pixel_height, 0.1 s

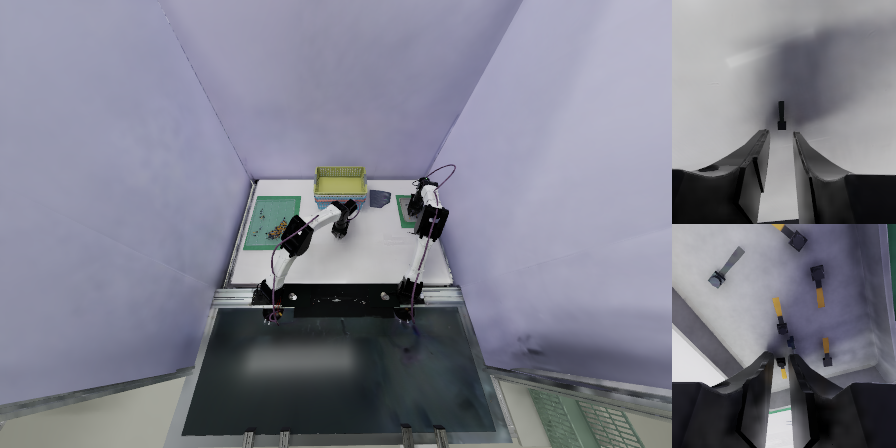R 459 933 646, 8 98 18, 92 0 -39, 16. L 25 930 489, 5 99 14, 95 0 -30, 19. Camera 954, 1 85 52, 100 -1 0

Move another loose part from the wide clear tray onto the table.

R411213027501501499501 L339238013498500502499
